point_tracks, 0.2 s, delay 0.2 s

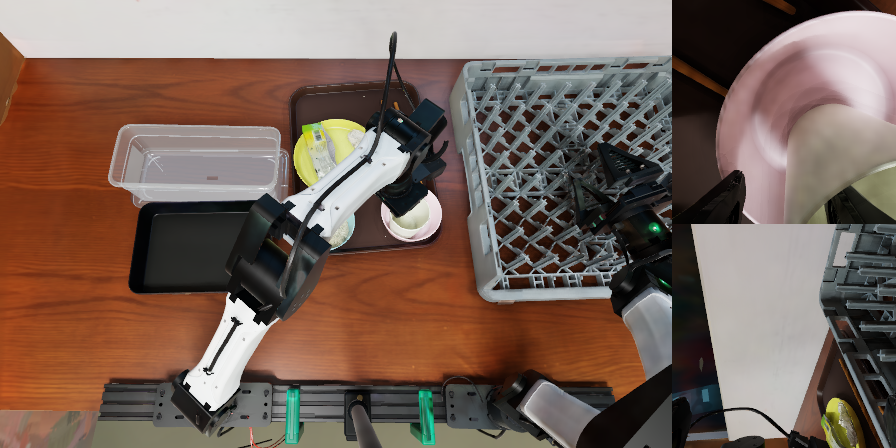R 402 -87 631, -29 -84 47, 14 45 88, 91. L 119 -42 784, 17 31 93, 62 70 -35, 37. Camera 792, 0 -33 -94
0: (641.9, 233.7, 0.575)
1: (609.0, 147.0, 0.582)
2: (578.5, 187.3, 0.680)
10: (395.3, 176.2, 0.671)
11: (407.1, 212.5, 0.774)
12: (387.4, 192.6, 0.793)

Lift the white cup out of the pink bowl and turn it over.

0: (641.9, 233.6, 0.575)
1: (609.0, 146.9, 0.582)
2: (578.4, 187.4, 0.680)
10: (393.9, 175.8, 0.661)
11: (406.5, 211.3, 0.765)
12: (386.4, 191.4, 0.783)
